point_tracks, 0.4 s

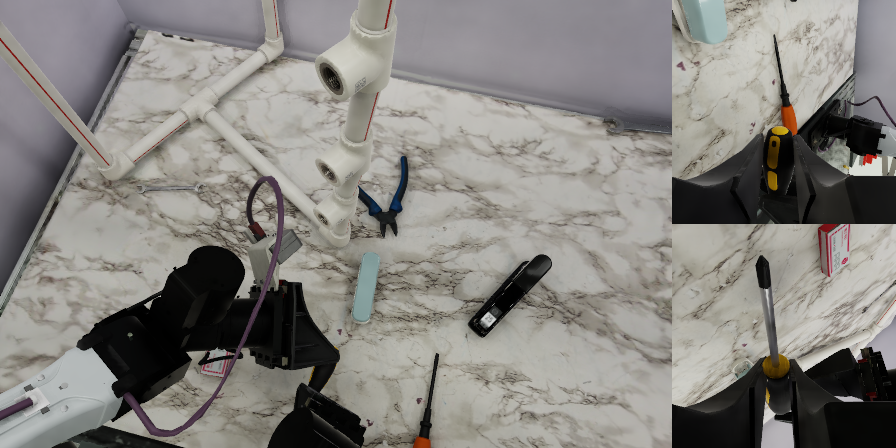R -36 219 597, -47 3 88, -74 -55 -38, 18. L -14 158 610, 85 8 53, 53 -9 -84, 24. Camera 746, 1 -38 -92
0: (356.1, 435.2, 0.491)
1: (318.4, 406.6, 0.604)
2: (295.1, 394.2, 0.589)
10: (234.3, 354.8, 0.547)
11: (334.0, 350.8, 0.592)
12: (316.1, 346.4, 0.629)

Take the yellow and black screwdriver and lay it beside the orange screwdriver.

0: (357.6, 437.3, 0.491)
1: (315.9, 406.0, 0.602)
2: (300.7, 397.7, 0.592)
10: (234.3, 354.8, 0.547)
11: (338.8, 352.0, 0.582)
12: (312.0, 345.4, 0.638)
